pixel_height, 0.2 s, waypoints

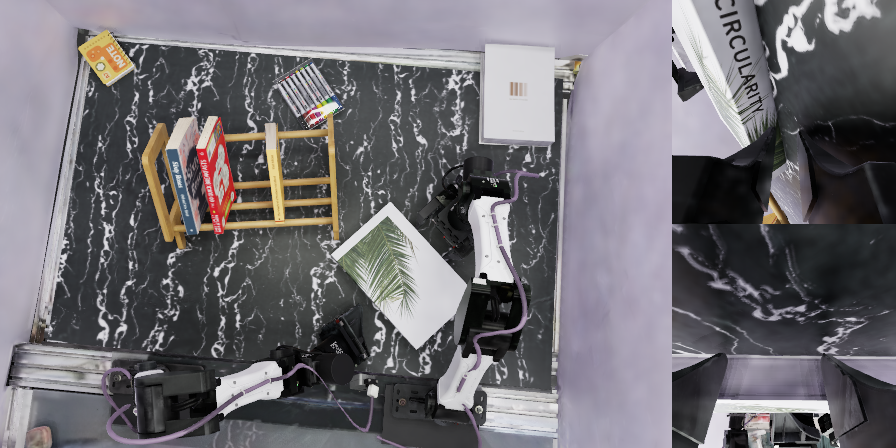R 213 1216 122, -16 98 -15, 67 0 -74, 81. L 39 1211 -39, 65 63 43, -54 78 -33, 20. Camera 1231, 0 99 13, 100 0 0

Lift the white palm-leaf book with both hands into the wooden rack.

R435239015500500500499 L359313014499501499499
